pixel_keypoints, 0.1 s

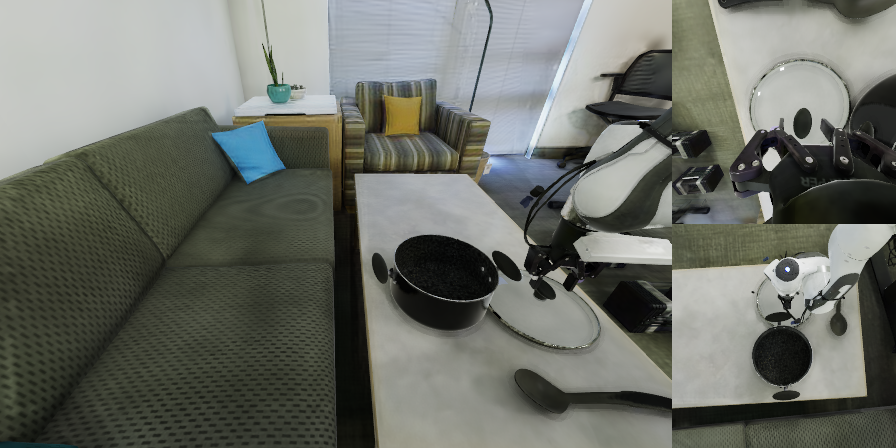R 476 137 597, 1 85 53, -99 -5 11, 67. Camera 521, -1 -84 -54

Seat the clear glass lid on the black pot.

R728538536723602535685597534
